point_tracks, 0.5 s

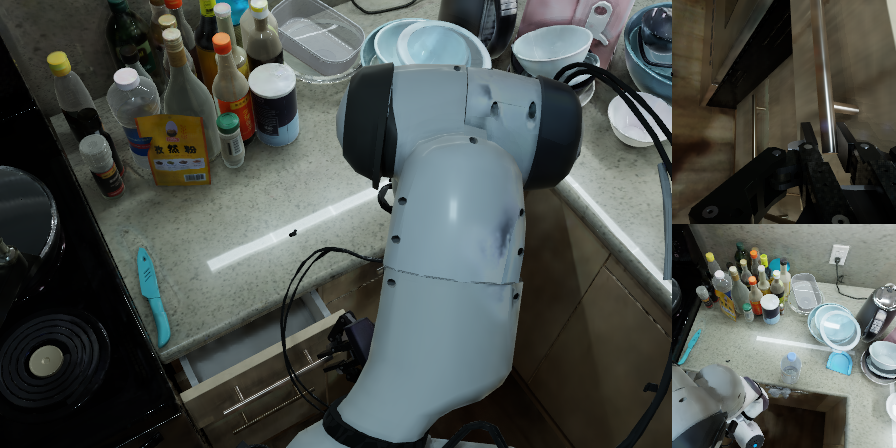R -13 236 1177, -70 35 62, -42 -90 3, 21. Camera 1030, 0 -55 -83
0: (380.0, 343.6, 1.103)
1: (333.7, 371.0, 1.177)
2: (323.6, 349.5, 1.178)

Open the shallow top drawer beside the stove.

0: (393.6, 365.0, 1.081)
1: (347.0, 393.2, 1.155)
2: (336.5, 371.8, 1.157)
